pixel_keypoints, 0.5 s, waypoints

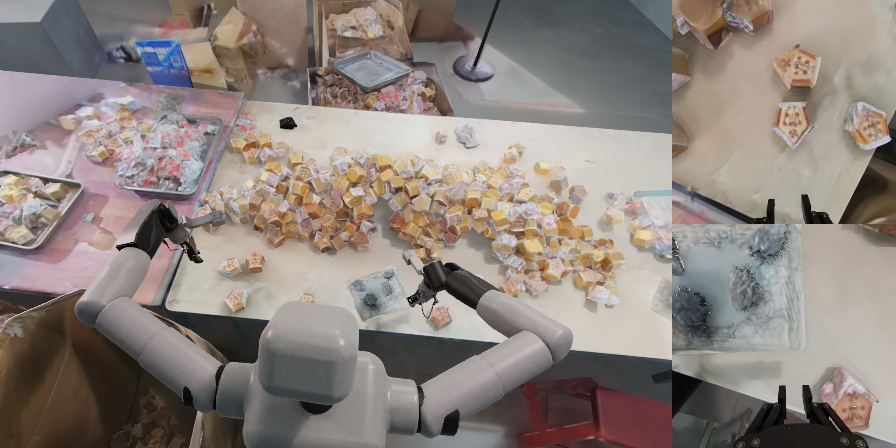R 278 274 1262, -3 51 86, 96 -22 17, 17. L -479 111 1274, 9 52 85, 39 77 -51, 29. Camera 1276, 2 -56 -83

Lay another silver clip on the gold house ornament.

R560600530549615531560614529 L348523500365558498362537502
